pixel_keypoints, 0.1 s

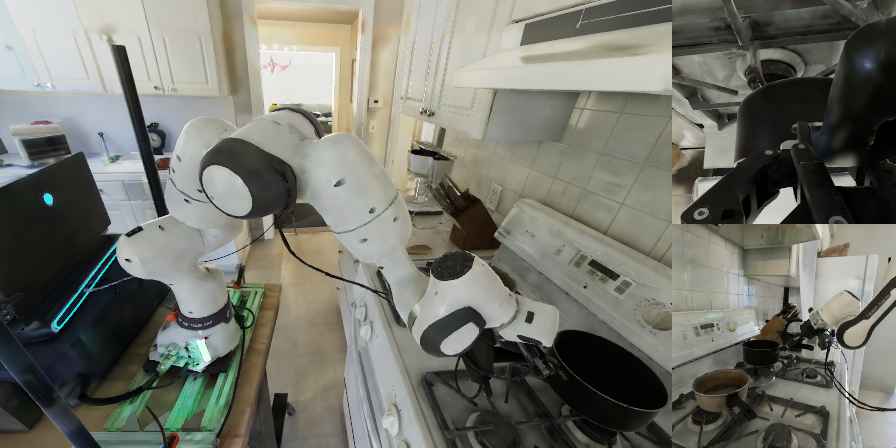R 427 283 563, 70 63 33, 0 -47 88, 25. Camera 614, 3 -88 -47

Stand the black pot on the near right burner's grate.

R677649475711700495704687456
